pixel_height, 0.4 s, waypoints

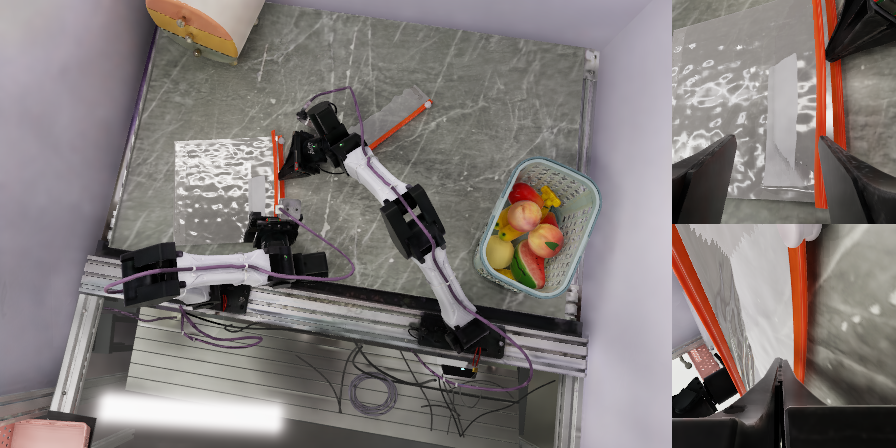R -127 1352 396, -81 59 -3, 59 81 3, 0. L -153 1263 273, -18 38 91, 94 34 4, 61. Camera 1371, 0 98 20, 100 0 0

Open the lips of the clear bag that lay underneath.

R283177000498501497500 L266215108500500500499
